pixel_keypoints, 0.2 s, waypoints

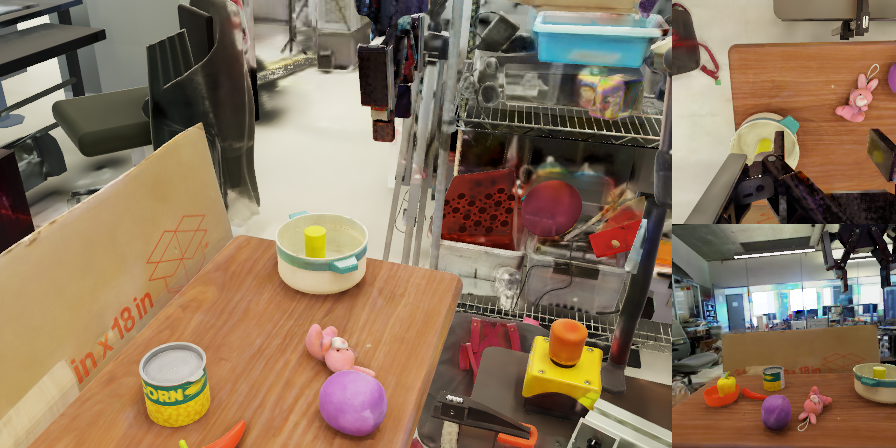R 60 -106 685, 5 87 49, -33 48 -81, 66. Camera 494, 0 -88 -48

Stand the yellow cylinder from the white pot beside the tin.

R500236632515369611493406631
